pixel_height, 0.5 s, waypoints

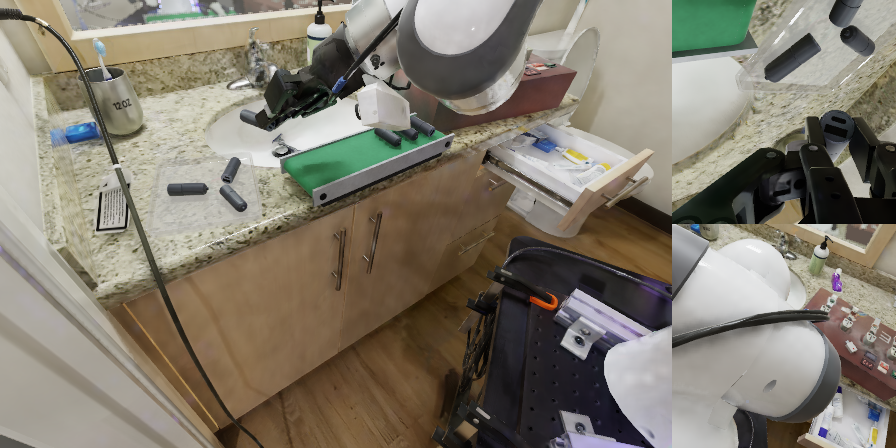R -88 234 455, -76 64 11, -49 -45 -75, 22. Camera 354, 3 70 71, 100 -4 0

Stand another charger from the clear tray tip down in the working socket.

R334063171453548524478
